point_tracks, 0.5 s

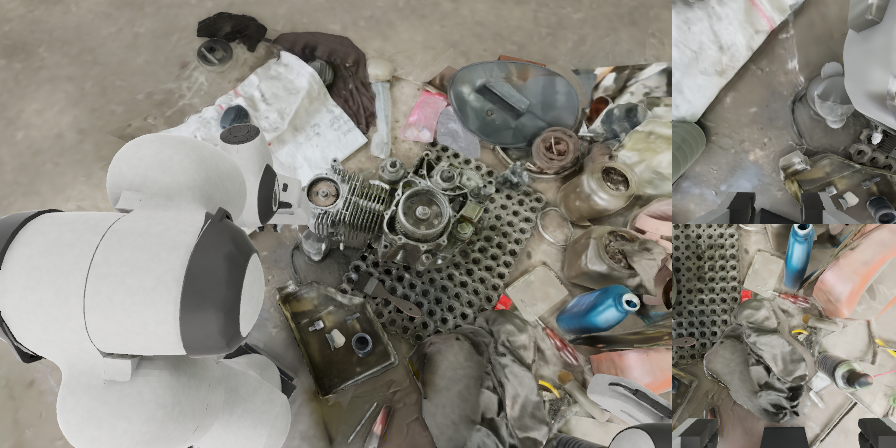R 443 294 605, 1 32 95, 82 54 -19, 77. L -154 6 936, 4 58 82, 100 4 -8, 25. Camera 1113, 0 -33 -95
0: (705.6, 437.4, 0.491)
1: (605.6, 403.0, 0.614)
2: (669.2, 444.7, 0.596)
10: (258.3, 193.3, 0.838)
11: (278.4, 227.2, 0.934)
12: (258.8, 226.4, 0.938)

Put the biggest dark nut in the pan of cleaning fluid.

10: (217.6, 152.0, 0.892)
11: (241.5, 183.4, 0.996)
12: (222.9, 188.8, 0.990)
